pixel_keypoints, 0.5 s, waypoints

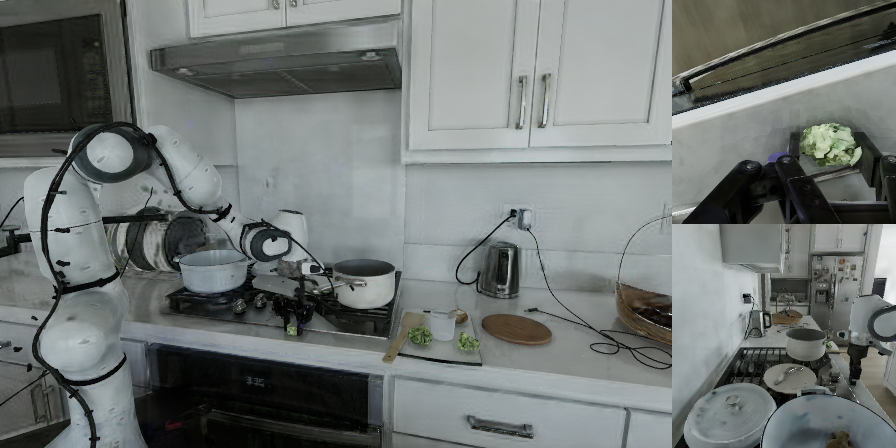R -124 305 1010, 0 99 16, -86 -8 50, 41. Camera 476, -1 -99 -16

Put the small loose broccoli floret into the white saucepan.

R458551492469614490450607495
